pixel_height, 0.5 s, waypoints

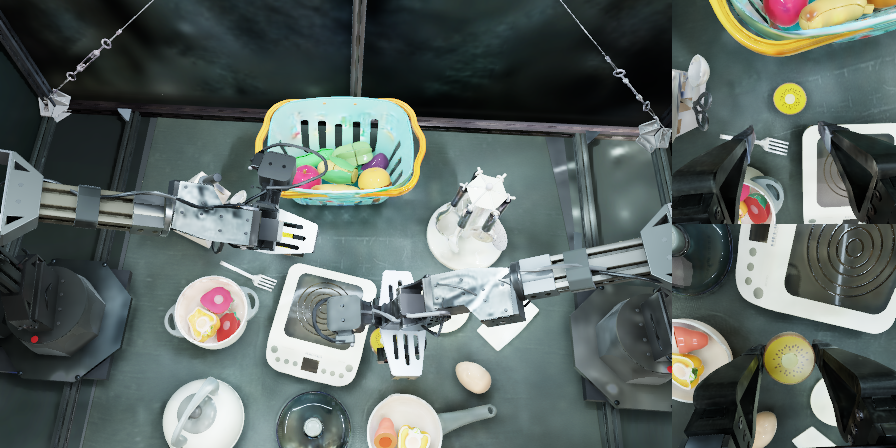R 74 942 227, -26 96 -1, -3 1 100, 40. L -95 912 392, 8 93 37, 98 0 -21, 59. Camera 1020, 0 91 41, 100 0 0

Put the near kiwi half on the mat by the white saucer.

R397350048500499501491 L276236108500500500501
